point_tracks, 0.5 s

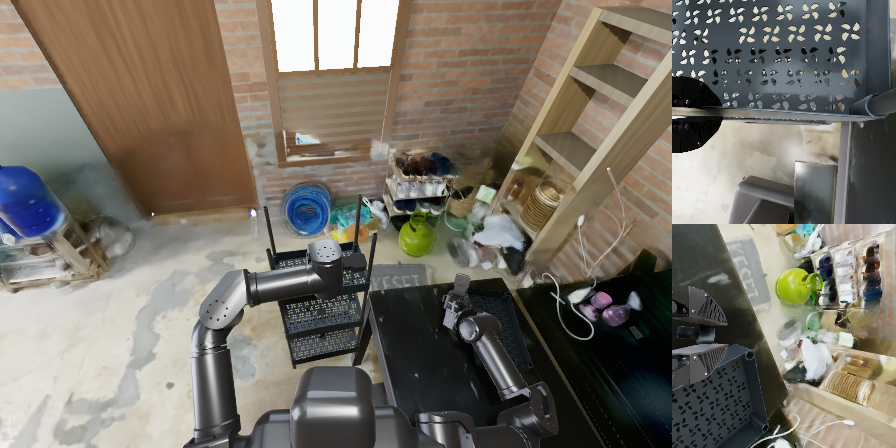R 492 285 1261, 40 -7 91, 90 22 -37, 19. L -39 236 1047, -3 64 77, 20 76 -62, 4. Camera 1943, 2 -69 -73
0: (456.9, 303.8, 1.151)
1: (453.2, 293.3, 1.268)
2: (463.4, 296.3, 1.254)
10: (324.6, 276.4, 0.954)
11: (325.0, 297.9, 1.039)
12: (323.8, 291.5, 1.054)

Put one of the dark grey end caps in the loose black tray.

0: (499.7, 309.4, 1.129)
1: (496.6, 303.0, 1.240)
2: (501.6, 305.9, 1.232)
10: (324.6, 276.4, 0.954)
11: (324.9, 297.3, 1.040)
12: (323.9, 292.0, 1.053)
